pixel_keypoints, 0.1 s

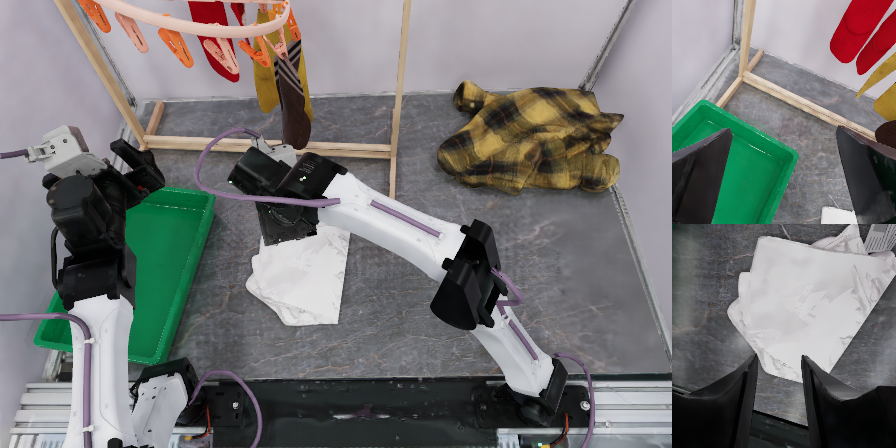R -91 18 902, -19 8 98, 95 -22 21, 36. L -346 -94 818, -24 -76 61, 91 -40 -14, 84. Camera 946, -4 -50 -86

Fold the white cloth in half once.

R461508487435522486469511489 L287497500316394500262434500
